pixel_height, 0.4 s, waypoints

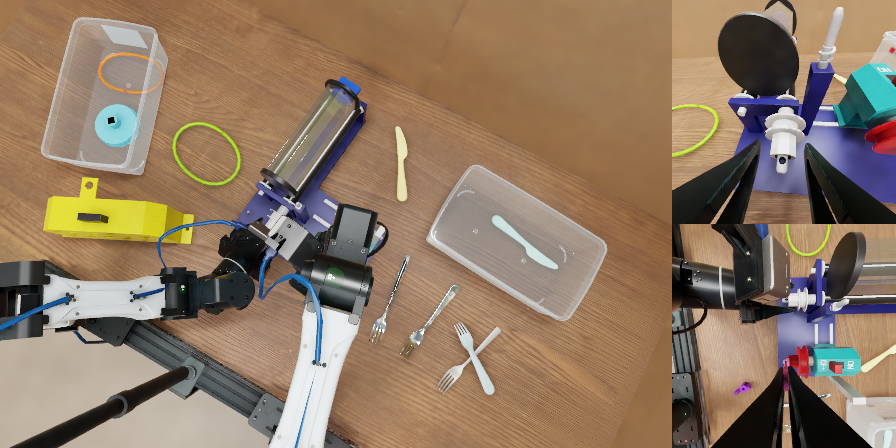R -44 759 58, -29 94 20, 57 1 82, 5. L -133 866 127, 47 47 75, 83 4 -55, 44. Camera 959, 0 99 16, 100 0 0

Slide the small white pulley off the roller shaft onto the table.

R310261200500500500495 L270230084501501503499
